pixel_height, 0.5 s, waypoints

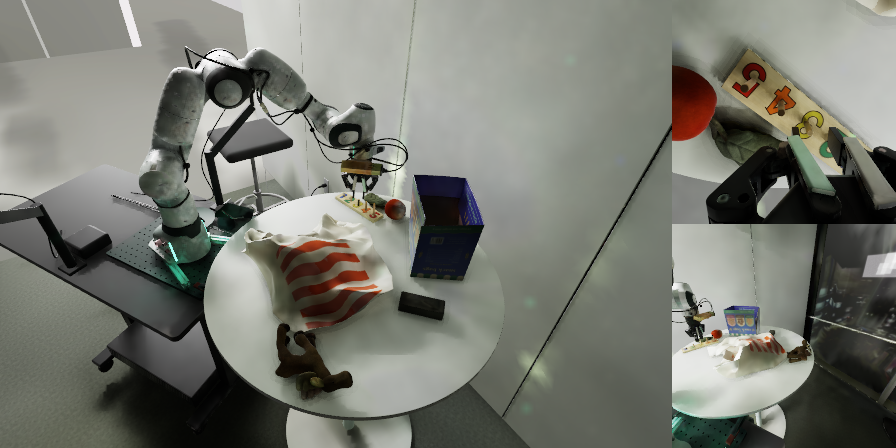R 85 796 1197, -3 100 0, -99 -3 16, 34. Camera 857, 0 62 79, 100 0 0

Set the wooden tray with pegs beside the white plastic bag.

R359201033500500496501
